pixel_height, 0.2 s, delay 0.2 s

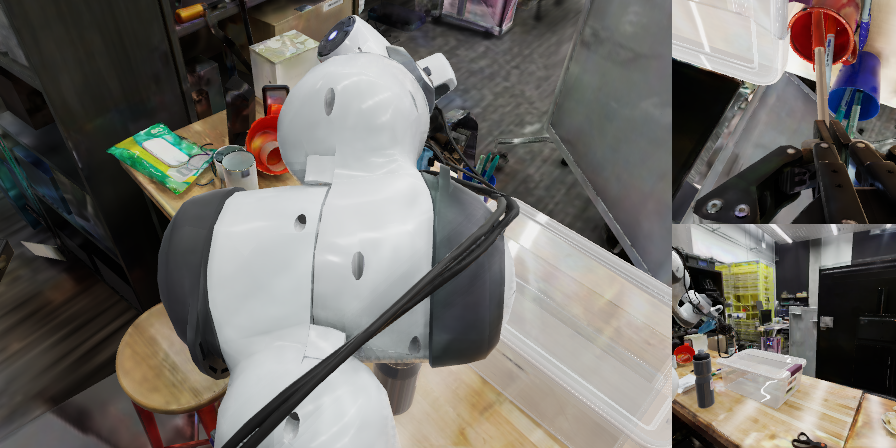R 211 560 718, 62 75 20, -65 36 67, 7. Camera 807, 0 71 70, 100 0 0

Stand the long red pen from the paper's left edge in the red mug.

R474154235522526504493
